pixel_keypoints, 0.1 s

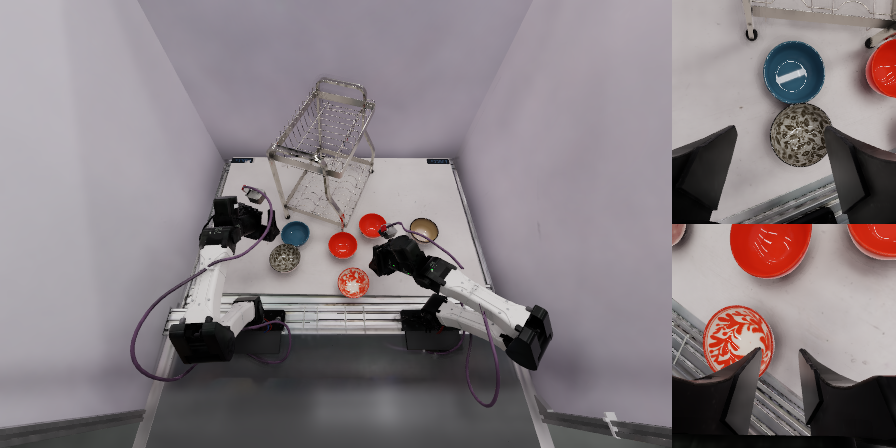R 137 133 916, -53 -12 84, 83 -31 47, 36. L -241 13 907, 35 -23 91, 93 20 -30, 85. Camera 982, -2 -52 -86

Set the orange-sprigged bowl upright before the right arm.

R560573507530560508540554503
